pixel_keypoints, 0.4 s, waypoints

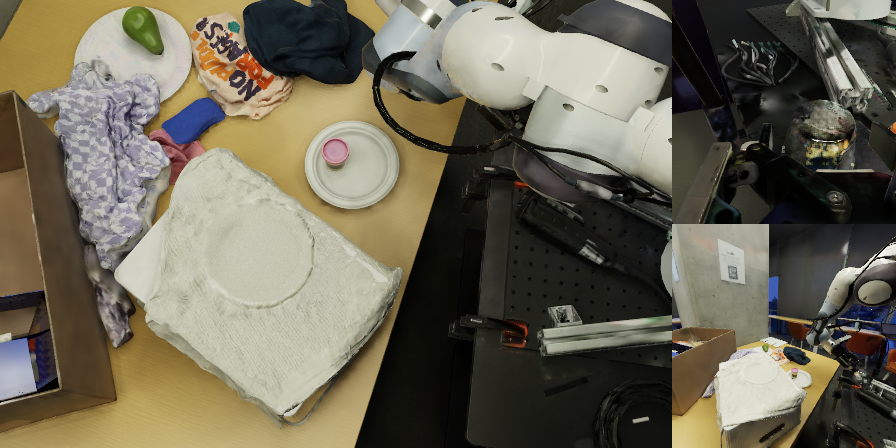R 354 -189 1233, 79 57 22, -53 82 -23, 85. Camera 1274, 0 -29 -96

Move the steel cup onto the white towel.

R664283502729311507700387505
